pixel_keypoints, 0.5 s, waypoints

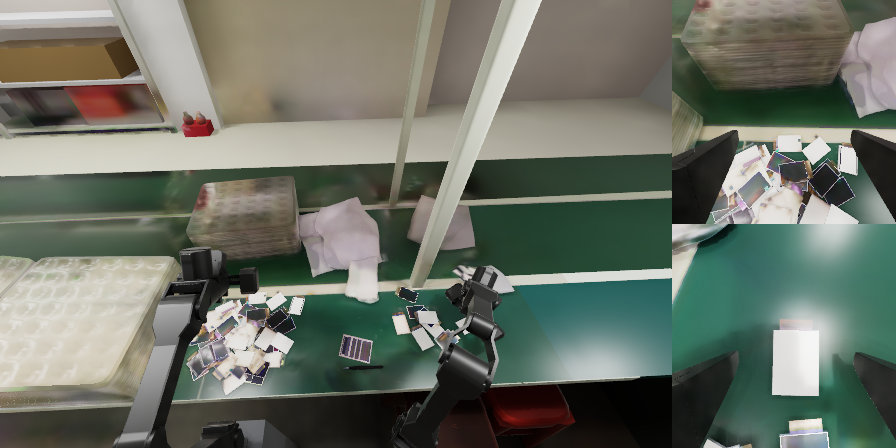R 444 309 859, 38 53 76, 40 65 -65, 86. L -290 139 715, -6 -8 100, 100 -5 5, 86. Camera 881, -2 -70 -71

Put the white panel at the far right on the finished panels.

R634629505624628495642661515
